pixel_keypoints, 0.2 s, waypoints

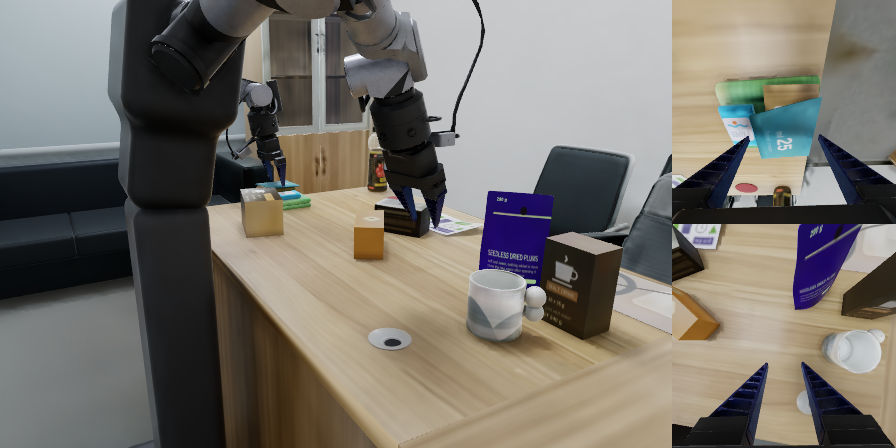R 163 -9 927, 33 78 53, 63 24 -74, 50. L -194 -141 1657, 12 93 35, -48 -25 84, 103. Camera 427, 0 -96 -29

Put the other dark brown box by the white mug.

R572409500574486502604500498 L435368495433418498449428492
